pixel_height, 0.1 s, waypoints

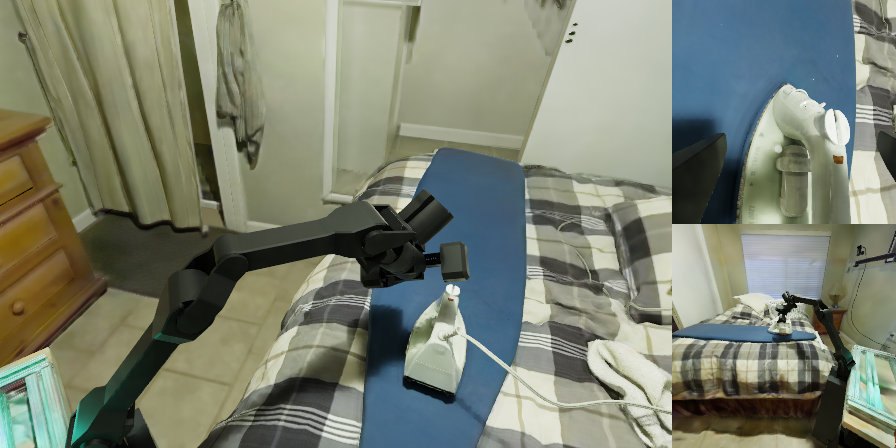R 181 491 531, 51 72 47, 86 -42 -29, 86. Camera 779, 2 58 82, 100 -3 0

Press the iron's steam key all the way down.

R421271304500500498500
